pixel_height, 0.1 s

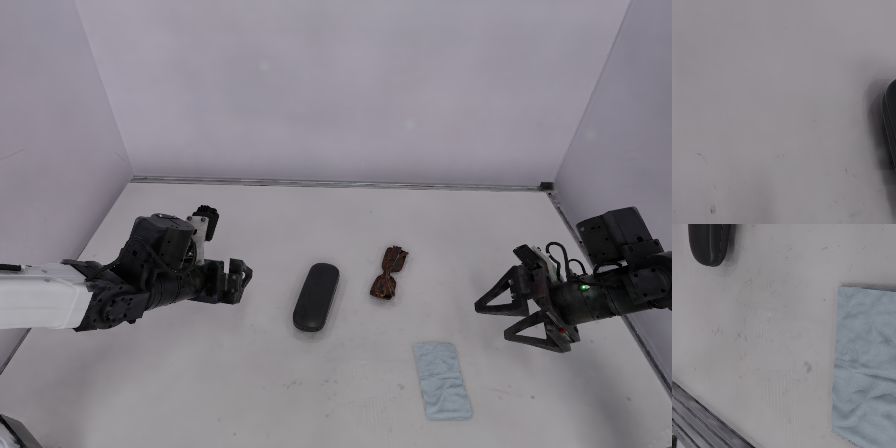R 250 509 387, -74 65 19, 67 74 3, 88. L -183 542 506, 33 59 73, 94 -17 -29, 90. Camera 661, 1 65 76, 100 -2 0

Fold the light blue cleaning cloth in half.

R504328146497500494501 L222272119
